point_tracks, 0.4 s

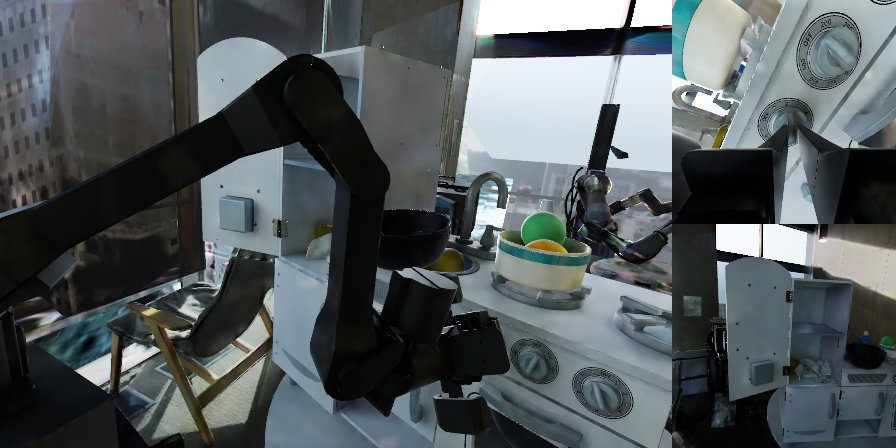R 193 166 516, 72 8 69, 14 96 -26, 7. Camera 674, 6 -97 -24
0: (426.5, 356.0, 0.433)
1: (470.9, 331.8, 0.520)
2: (475.4, 351.9, 0.513)

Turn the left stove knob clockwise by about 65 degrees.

0: (424.6, 357.2, 0.431)
1: (467.7, 327.9, 0.520)
2: (474.6, 357.5, 0.510)
